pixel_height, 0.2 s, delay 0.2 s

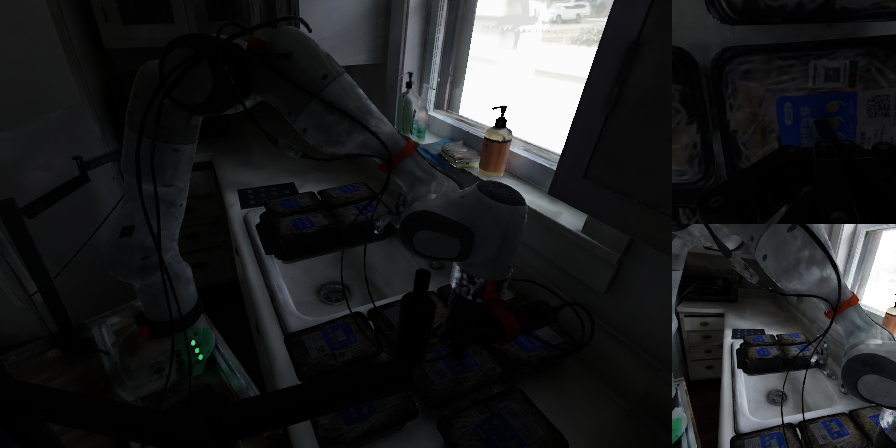R 233 578 461, -1 100 -1, -93 -1 -37, 0. Camera 673, 0 53 85, 100 0 0

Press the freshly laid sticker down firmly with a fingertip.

R456350096500500500500
